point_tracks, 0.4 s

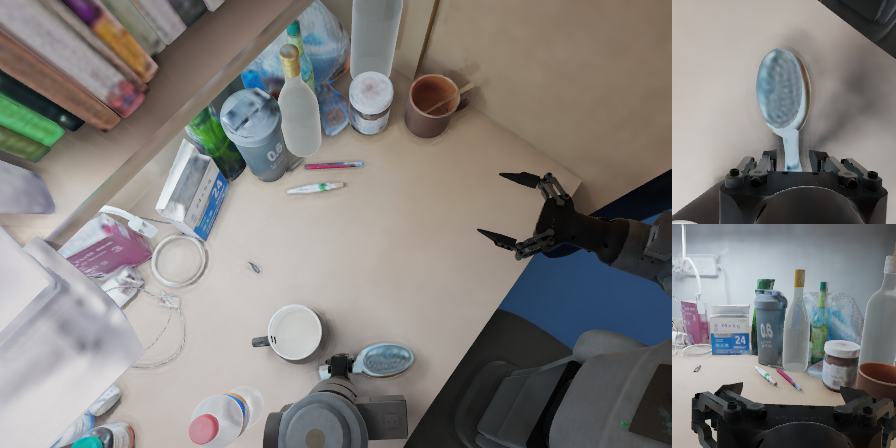R 245 -37 693, -88 -33 35, 44 -86 27, 103. L 18 253 740, 10 9 99, 5 99 -9, 35. Camera 800, -1 -29 -96
0: (567.4, 226.4, 0.651)
1: (474.8, 234.4, 0.677)
2: (500.9, 169.8, 0.710)
10: (339.9, 391.6, 0.621)
11: (347.2, 387.5, 0.737)
12: (345.6, 354.4, 0.743)

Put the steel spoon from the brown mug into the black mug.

10: (341.8, 381.4, 0.594)
11: (353.3, 376.4, 0.710)
12: (354.7, 345.6, 0.713)
